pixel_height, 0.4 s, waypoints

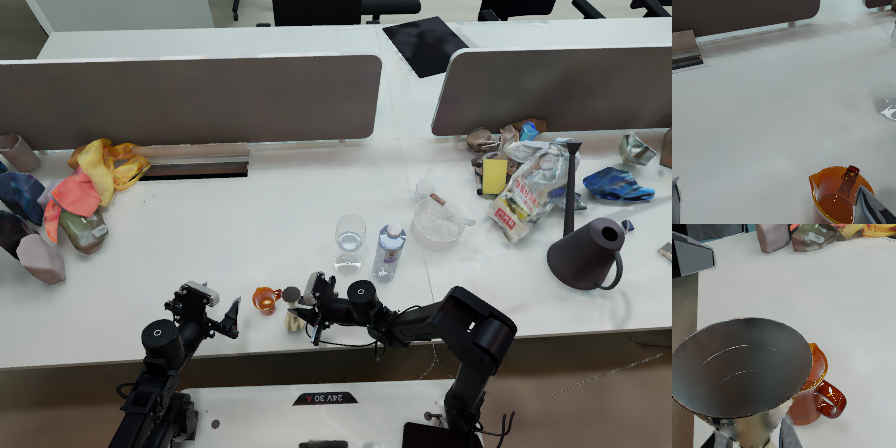R -88 878 343, -95 23 20, 24 16 96, 20. L -246 824 350, 35 27 89, 92 4 -38, 80. Camera 983, 1 84 55, 100 -1 0

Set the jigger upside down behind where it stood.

R301298125421534526484 L265290221515567506499
